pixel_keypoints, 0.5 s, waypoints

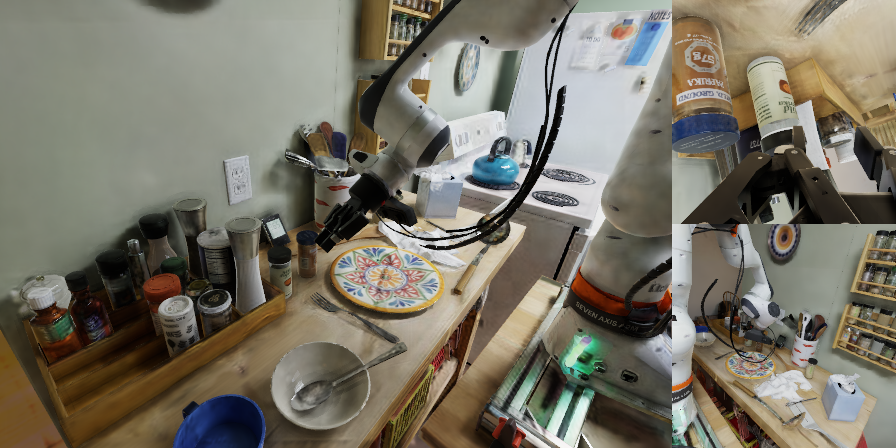R -25 39 672, -67 73 -9, 33 19 -92, 42. Camera 468, 4 -89 -45

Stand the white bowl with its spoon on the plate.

R512528291493625297495636280
